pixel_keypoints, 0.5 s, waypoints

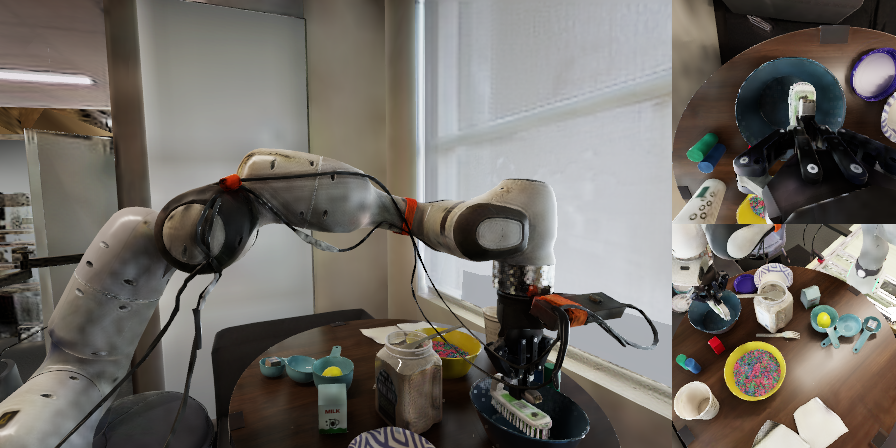R 306 276 547, 1 100 7, -94 3 -35, 13. Camera 416, -2 -100 -7

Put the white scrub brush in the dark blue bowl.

R679673505682774502673778510
